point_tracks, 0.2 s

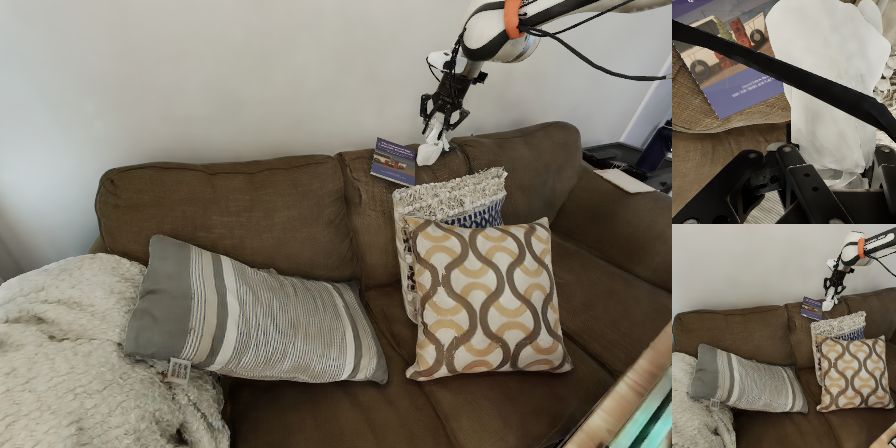R 279 -263 881, -21 73 65, 81 50 -29, 41. Camera 947, 5 -82 -57
0: (451.5, 91.0, 0.803)
1: (422.9, 128.7, 0.890)
2: (442.1, 137.4, 0.872)

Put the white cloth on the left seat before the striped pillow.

0: (450.0, 92.6, 0.796)
1: (427.1, 133.2, 0.876)
2: (434.3, 136.4, 0.870)
